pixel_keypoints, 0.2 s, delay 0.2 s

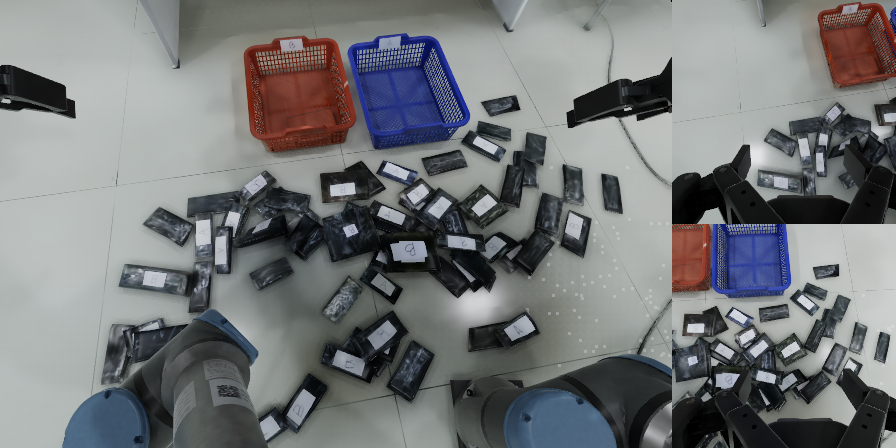R 356 -143 443, -1 -1 100, 99 -11 1, 87. L -367 -139 404, -3 -8 100, 100 -1 3, 88. Camera 753, 1 -42 -91

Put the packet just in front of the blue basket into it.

R798265674689349615749317639
